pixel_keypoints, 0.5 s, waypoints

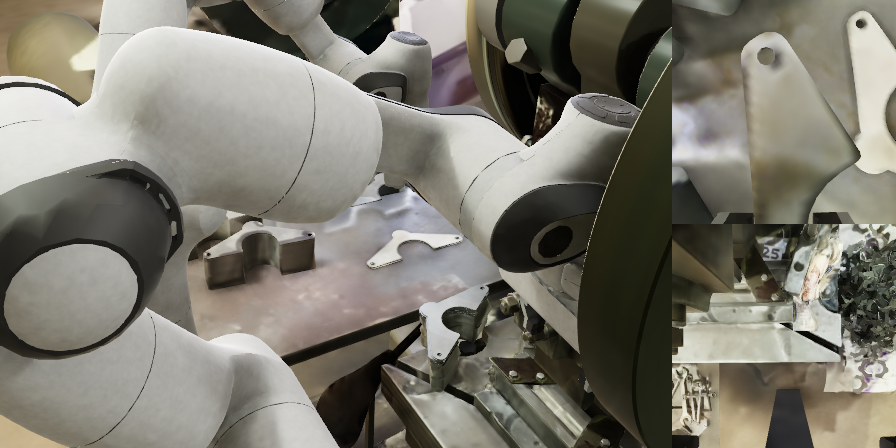R 237 132 844, 1 81 59, 43 52 -73, 78. L 123 -91 1543, -1 81 59, -19 58 -79, 26. Camera 906, -1 -82 -58

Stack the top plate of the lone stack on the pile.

L583380467579473469580455467
